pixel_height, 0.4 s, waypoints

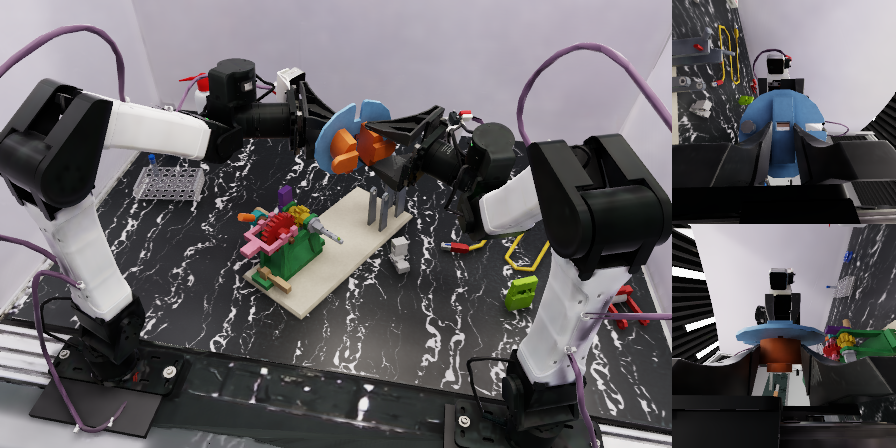R 59 461 675, -81 -14 58, -10 99 9, 61. L 14 455 692, 98 7 17, 9 -99 -9, 32. Camera 716, 0 69 72, 100 0 0

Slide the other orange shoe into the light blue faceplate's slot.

R381141251499503500459 L343133258498501501468
